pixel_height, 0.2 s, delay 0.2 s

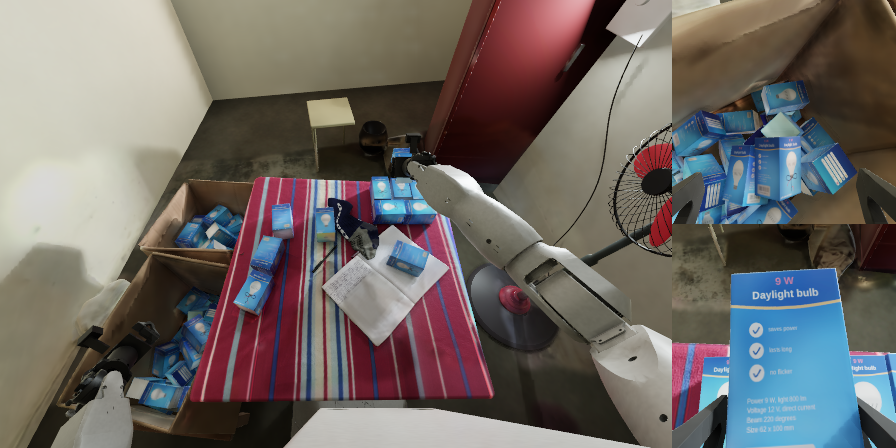R 240 649 661, 1 70 72, 100 0 -2, 66. L -560 781 125, -35 72 60, 68 -25 69, 89. Base. Head 0 57. Camera 830, 0 84 55, 100 0 0

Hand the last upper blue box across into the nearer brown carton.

R397171197504487504497 L133332099512506503501 B500500500 E500500
